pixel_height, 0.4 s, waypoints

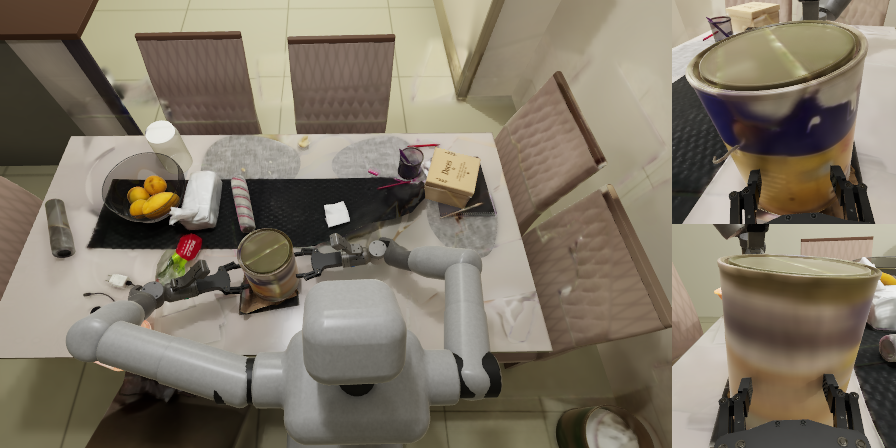R -119 1113 461, -99 4 -14, -14 0 99, 67. L -291 1109 422, 89 29 35, 36 0 -93, 66. Camera 1220, 0 88 48, 100 0 0

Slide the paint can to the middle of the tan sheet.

R298265103502499497499 L245277104500502501499
